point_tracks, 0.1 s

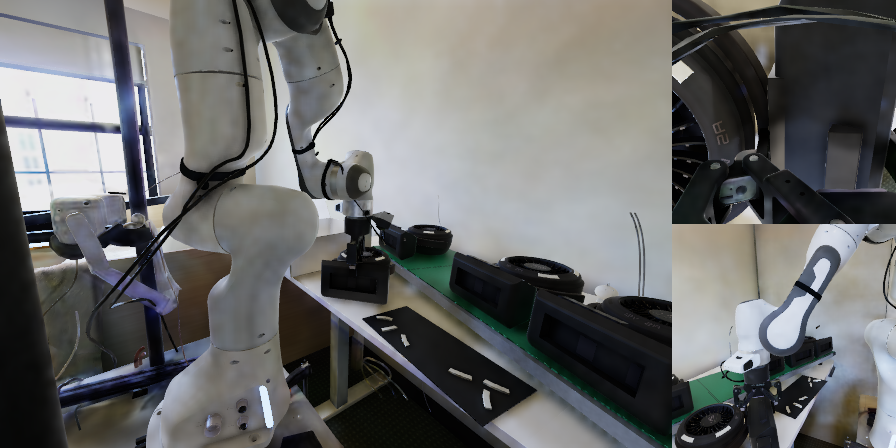R 60 140 819, -2 98 19, -27 18 -95, 78. Camera 381, 1 -98 -20
0: (357.0, 231.7, 0.795)
1: (358.8, 265.2, 0.865)
2: (352.3, 276.4, 0.772)

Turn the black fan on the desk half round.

0: (357.2, 227.2, 0.795)
1: (359.0, 261.2, 0.860)
2: (353.2, 270.9, 0.781)
